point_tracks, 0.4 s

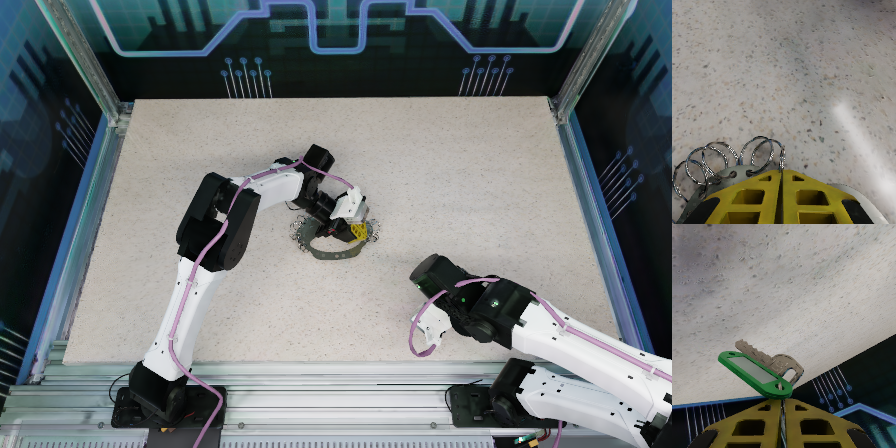R 219 101 894, 12 -19 97, -77 -64 -3, 3. L 56 26 1066, 78 55 31, -37 79 -49, 2. Camera 953, -1 -50 -86
0: (464.0, 301.7, 0.778)
1: (459.9, 283.1, 0.895)
2: (450.3, 275.1, 0.894)
10: (318.4, 205.1, 1.029)
11: (359.9, 239.9, 1.061)
12: (363.3, 231.9, 1.071)

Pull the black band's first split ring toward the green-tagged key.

0: (464.1, 301.8, 0.778)
1: (459.2, 282.5, 0.895)
2: (450.9, 275.6, 0.894)
10: (319.1, 204.4, 1.029)
11: (361.0, 238.6, 1.061)
12: (364.2, 231.2, 1.070)
